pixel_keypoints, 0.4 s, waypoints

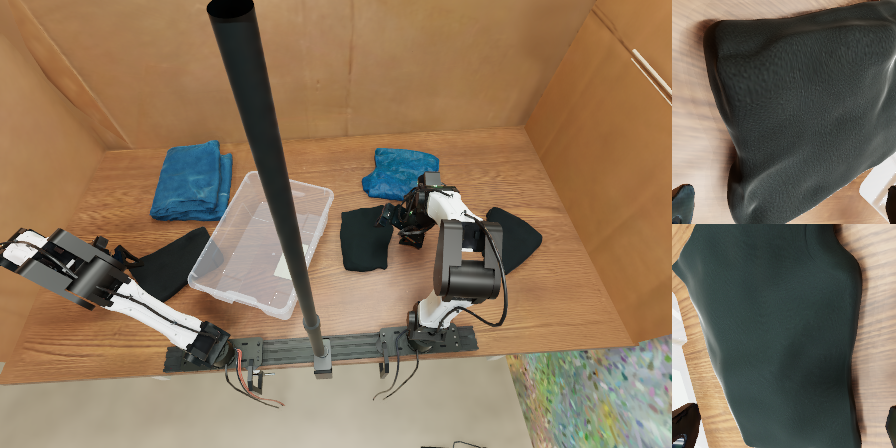R 154 25 972, -46 32 83, 82 52 25, 92. L -557 135 911, 44 23 87, 73 -65 -20, 92. Camera 926, -1 -52 -85

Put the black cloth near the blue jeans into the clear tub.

R581492500 L244567501305555502280594501
